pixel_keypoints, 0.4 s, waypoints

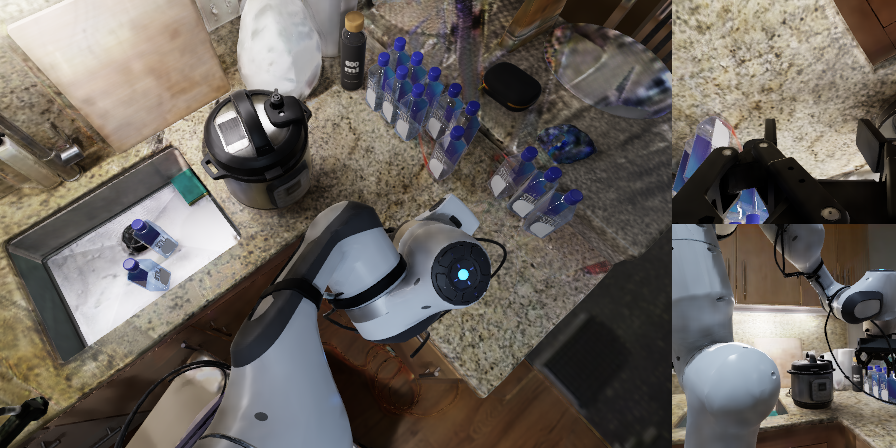R 126 17 734, -1 -11 99, -100 0 -1, 60. Camera 1068, 0 -39 -92

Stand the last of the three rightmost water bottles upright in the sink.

R673477505678489491636464512
